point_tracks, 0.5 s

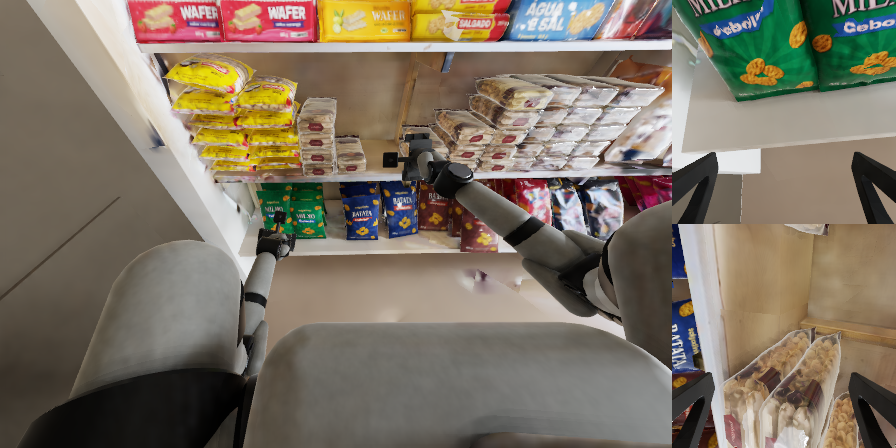R 233 -222 665, -11 -36 93, -4 -93 -36, 89. L -231 56 813, -15 -6 99, 97 18 16, 89. Base. Camera 415, 0 -70 -72
0: (425.2, 159.0, 0.554)
1: (404.9, 173.8, 0.685)
2: (407.7, 139.3, 0.646)
10: (274.7, 242.4, 0.694)
11: (292.7, 240.1, 0.822)
12: (265.3, 235.6, 0.804)
base: (0.000, 0.000, 0.000)

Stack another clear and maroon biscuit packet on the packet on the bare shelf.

0: (453.1, 146.7, 0.540)
1: (427.7, 170.7, 0.668)
2: (428.6, 135.7, 0.646)
10: (274.7, 242.4, 0.695)
11: (292.7, 240.1, 0.822)
12: (265.3, 235.6, 0.804)
